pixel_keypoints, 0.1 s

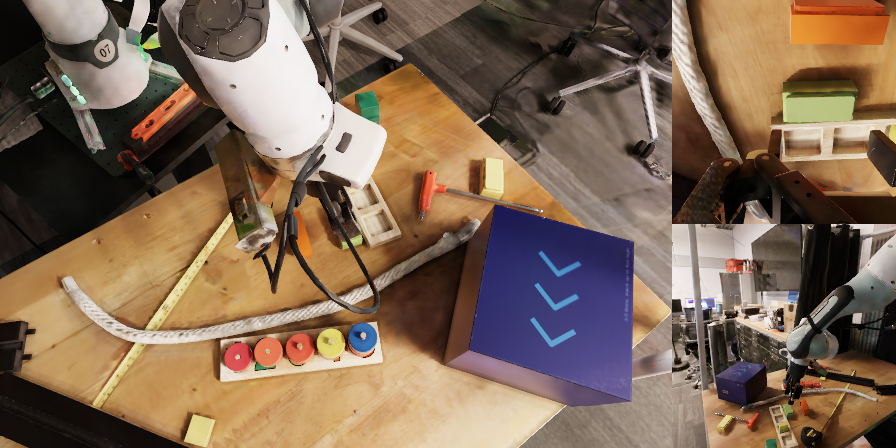R 11 -21 606, 26 38 89, -30 -84 45, 61. Camera 602, 0 -45 -89

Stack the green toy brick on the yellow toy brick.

R480427522516528516491441526
